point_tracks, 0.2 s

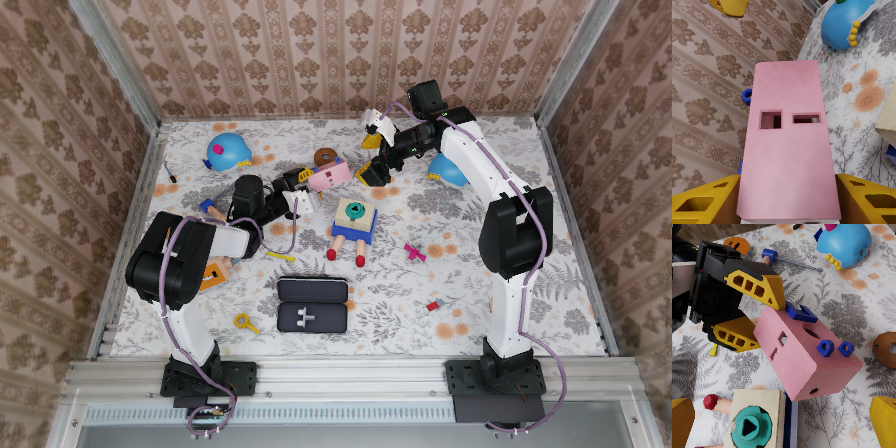R 61 -142 931, -81 22 54, 19 -78 60, 91. L -54 -95 995, 75 -47 46, 35 88 33, 44. Camera 958, -3 -49 -87
0: (412.5, 142.4, 0.866)
1: (359.6, 178.1, 0.897)
2: (367.0, 143.6, 0.964)
10: (271.7, 206.8, 0.940)
11: (318.3, 196.1, 1.006)
12: (308.3, 171.6, 0.985)

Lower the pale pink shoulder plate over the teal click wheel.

0: (412.5, 142.4, 0.866)
1: (359.6, 178.2, 0.897)
2: (367.0, 143.5, 0.964)
10: (273.4, 203.4, 0.934)
11: (320.9, 185.2, 0.974)
12: (318.7, 177.7, 0.964)
